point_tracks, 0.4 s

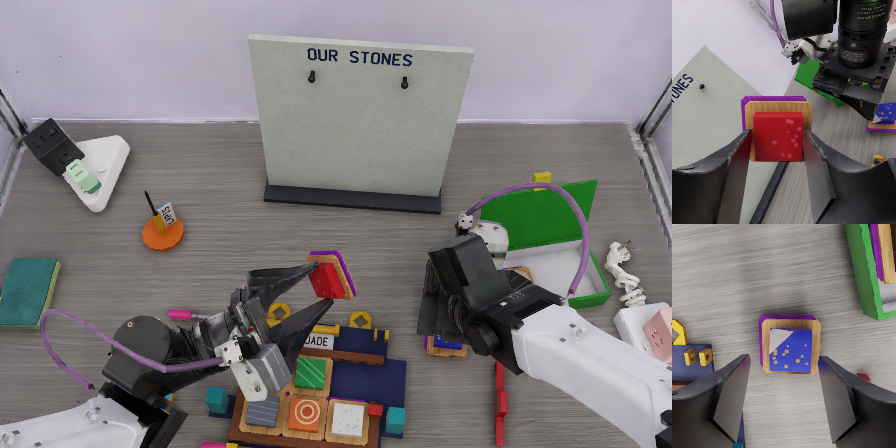R 162 134 864, 1 -4 100, 99 14 -1, 56. L -22 74 700, 92 -40 6, 37 90 23, 39. Camera 861, 1 -54 -84
0: (468.3, 338.1, 0.744)
1: (424.3, 315.2, 0.864)
2: (477.5, 322.8, 0.863)
10: (218.9, 331.5, 0.693)
11: (326.2, 311.2, 0.707)
12: (306.4, 265.8, 0.694)

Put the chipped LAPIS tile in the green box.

0: (466.1, 343.9, 0.757)
1: (426.9, 321.5, 0.879)
2: (480.1, 327.7, 0.875)
10: (218.9, 331.4, 0.693)
11: (319.7, 296.3, 0.703)
12: (313.0, 281.0, 0.698)
